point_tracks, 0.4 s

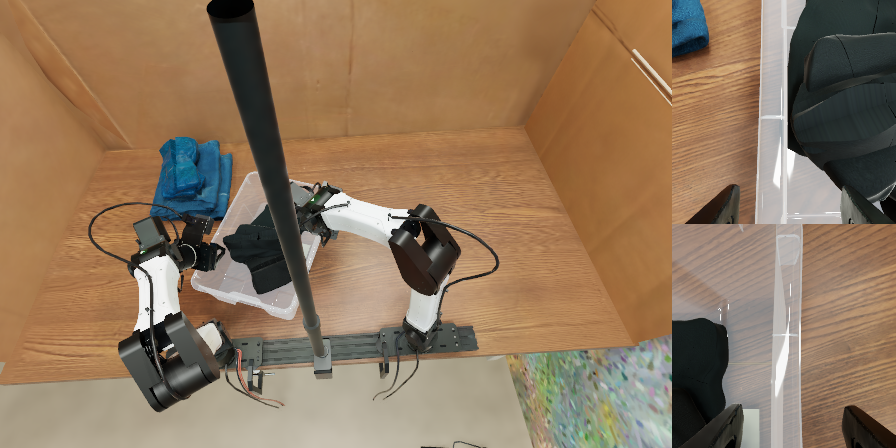R -33 -1 942, 7 6 100, 96 28 -8, 50. L -326 69 904, 26 -9 96, 95 17 -24, 49. Camera 926, -1 -52 -85
0: (318.9, 220.6, 0.823)
1: (312.1, 219.9, 0.945)
2: (336.0, 227.0, 0.939)
10: (182.4, 258.0, 0.789)
11: (225.1, 252.2, 0.896)
12: (202.5, 247.3, 0.912)

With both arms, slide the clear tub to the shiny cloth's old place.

0: (319.7, 222.0, 0.832)
1: (317.6, 223.2, 0.954)
2: (333.8, 227.8, 0.949)
10: (181.2, 258.6, 0.786)
11: (220.3, 251.8, 0.896)
12: (204.8, 248.2, 0.907)
